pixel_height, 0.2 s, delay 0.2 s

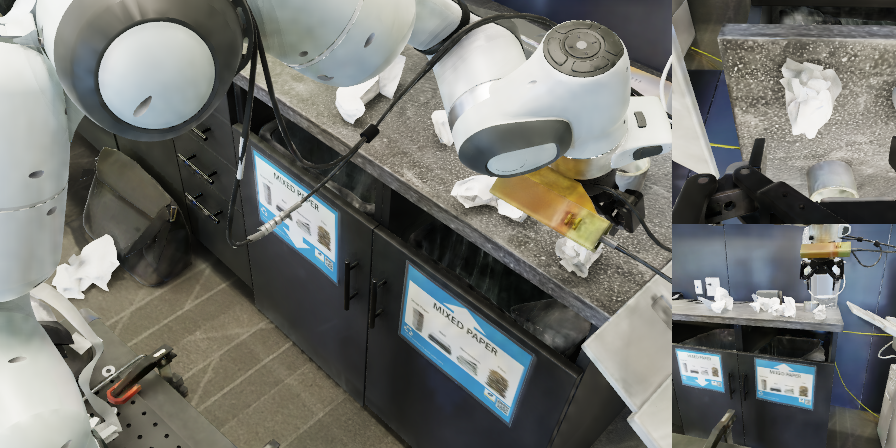R 334 631 667, 31 90 30, -70 0 72, 88. Camera 752, 0 70 71, 100 0 0

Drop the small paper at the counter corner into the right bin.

R587212121500499499500
